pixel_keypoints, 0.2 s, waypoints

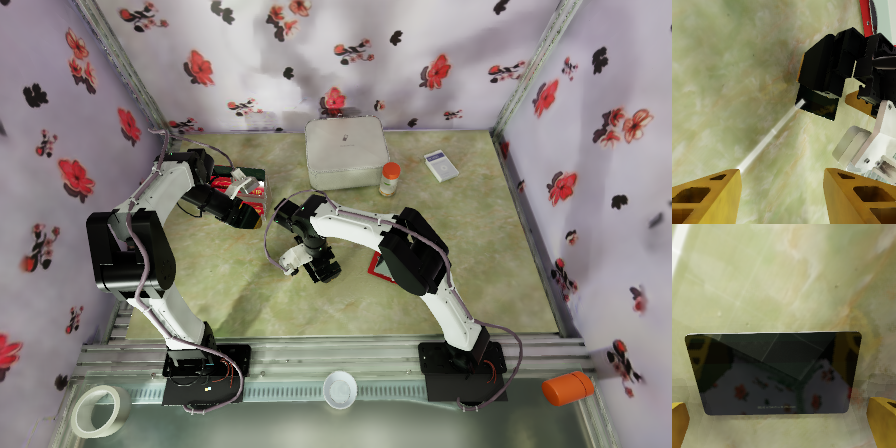R -49 102 900, 2 50 86, -54 -72 43, 92. L -210 -3 834, 65 42 63, 62 17 -76, 41. Camera 851, 0 -50 -86

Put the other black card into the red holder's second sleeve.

R478529504493585501470534505 L377466500423501504414495496
